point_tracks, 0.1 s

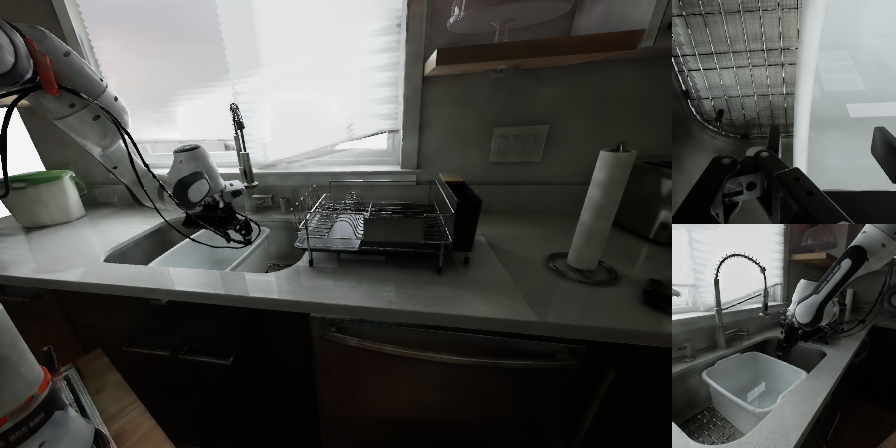R -329 59 927, 15 74 65, -96 -5 27, 69. Camera 417, -5 -92 -40
0: (223.9, 214.2, 0.848)
1: (250.2, 242.2, 0.915)
2: (227.3, 240.5, 0.939)

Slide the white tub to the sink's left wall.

0: (228.3, 213.7, 0.861)
1: (254.2, 240.8, 0.930)
2: (231.1, 239.3, 0.953)
